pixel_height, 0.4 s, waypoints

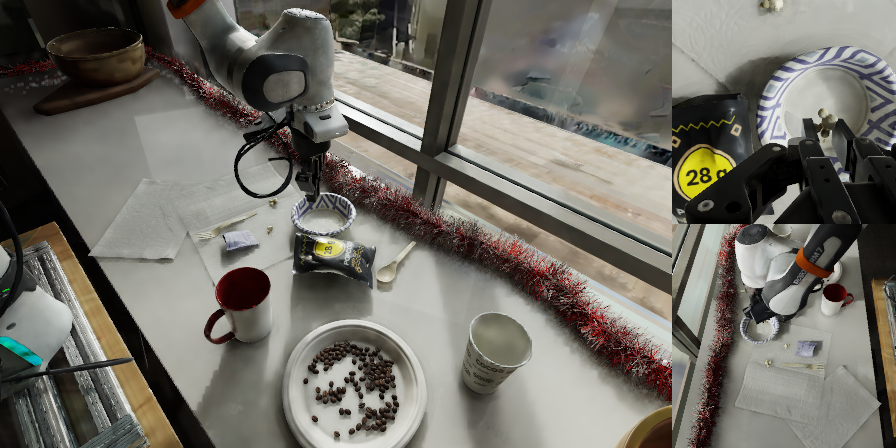R -43 491 635, 0 100 0, 25 0 97, 19. Camera 593, 1 67 74, 100 -1 0

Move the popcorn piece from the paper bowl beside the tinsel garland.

R347211112500545500499
